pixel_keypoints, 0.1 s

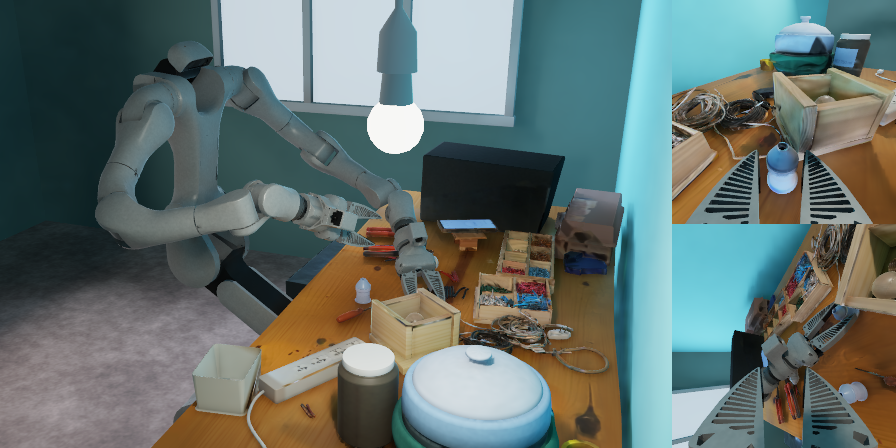R 86 14 1712, 70 20 69, -26 97 -2, 56. L 229 203 1753, 16 74 -65, -98 6 -17, 57. Camera 828, 0 -94 -34

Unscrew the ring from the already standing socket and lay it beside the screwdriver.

R501493500539484500531533500 L581566500582624501602622499
